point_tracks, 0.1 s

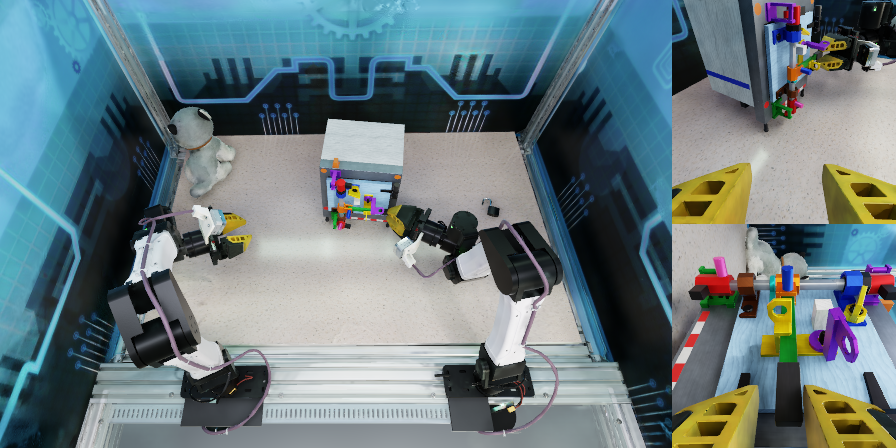R 142 -23 1001, -87 -41 27, -2 -51 -86, 22. L -215 16 918, 88 -26 39, 43 77 -47, 40. Camera 984, -1 -51 -86
0: (435.7, 234.5, 0.968)
1: (390.7, 219.3, 1.019)
2: (392.3, 210.5, 0.983)
10: (191.8, 244.9, 0.872)
11: (248.5, 240.7, 0.904)
12: (240.4, 220.9, 0.932)

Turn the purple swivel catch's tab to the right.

0: (439.8, 235.8, 0.964)
1: (394.3, 220.4, 1.013)
2: (396.1, 211.9, 0.977)
10: (191.8, 244.8, 0.871)
11: (248.5, 240.7, 0.904)
12: (240.4, 220.8, 0.932)
